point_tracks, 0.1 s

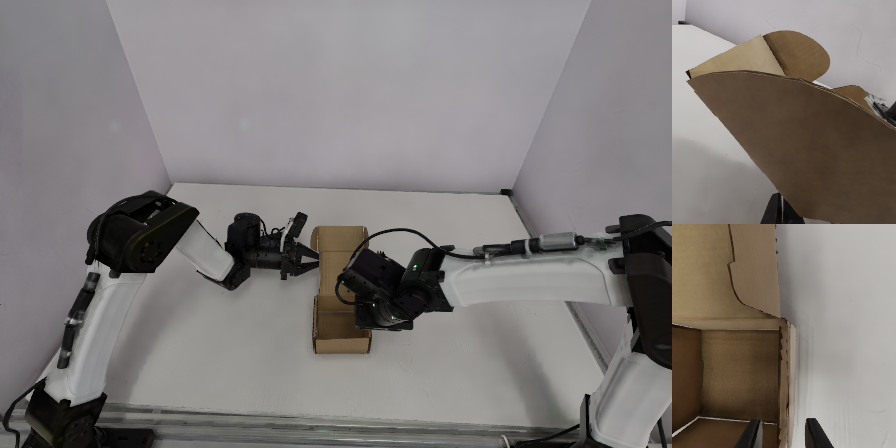R 71 177 685, -15 35 93, 99 10 12, 24. L -35 85 815, 99 8 11, 8 31 -95, 0. Camera 675, 1 -75 -66
0: (390.1, 306.5, 0.574)
1: (361.3, 313.7, 0.683)
2: (383.0, 315.2, 0.688)
10: (269.0, 257.0, 0.803)
11: (321.3, 262.3, 0.806)
12: (321.0, 258.8, 0.825)

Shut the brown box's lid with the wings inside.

0: (399.3, 303.2, 0.582)
1: (363.6, 316.5, 0.680)
2: (372.9, 318.4, 0.685)
10: (269.0, 257.0, 0.802)
11: (321.3, 262.3, 0.806)
12: (321.0, 258.7, 0.825)
